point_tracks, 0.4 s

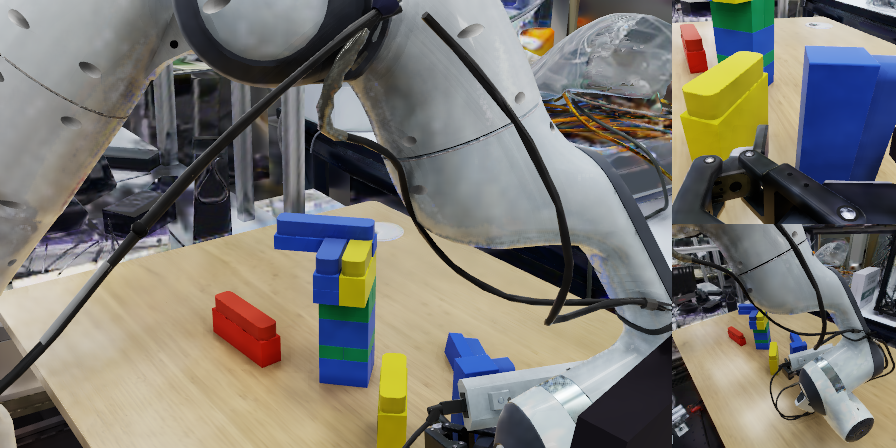R 152 205 905, -22 -14 97, 97 -10 20, 88. Camera 597, 0 -93 -38
0: (525.0, 459.3, 0.789)
1: (429.5, 420.9, 0.894)
2: (523.0, 406.5, 0.916)

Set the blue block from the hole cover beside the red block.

0: (553.6, 426.7, 0.758)
1: (443.0, 397.6, 0.856)
2: (535.7, 379.4, 0.887)
